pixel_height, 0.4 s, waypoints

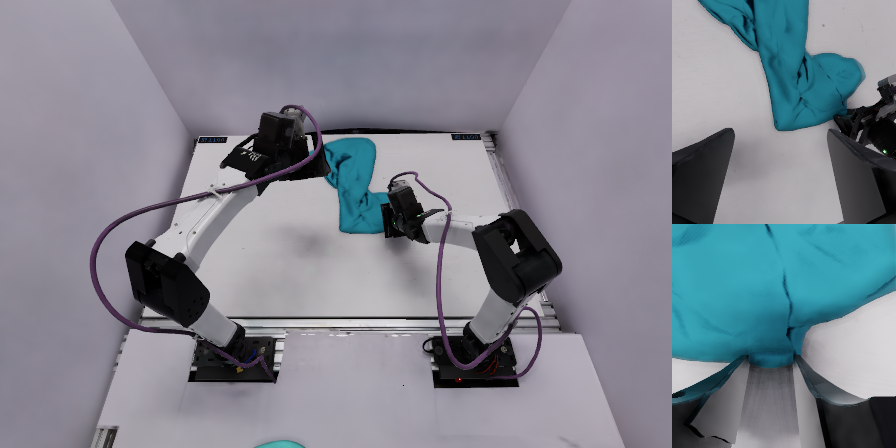R 163 840 485, -12 78 62, 98 0 18, 37. L -71 605 524, 36 62 69, 92 -35 -17, 79. Camera 859, -2 86 51, 100 2 0

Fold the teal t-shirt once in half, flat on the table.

R396232022497500499463 L321165207511520505493
